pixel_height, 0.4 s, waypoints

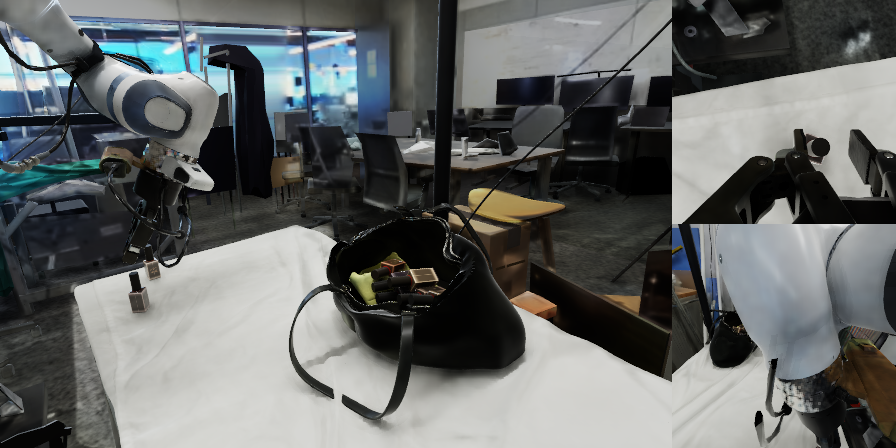R -401 273 696, -47 86 -19, -42 -3 90, 37. Camera 397, -1 32 95, 100 4 0

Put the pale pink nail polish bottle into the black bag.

R135275076497503498501
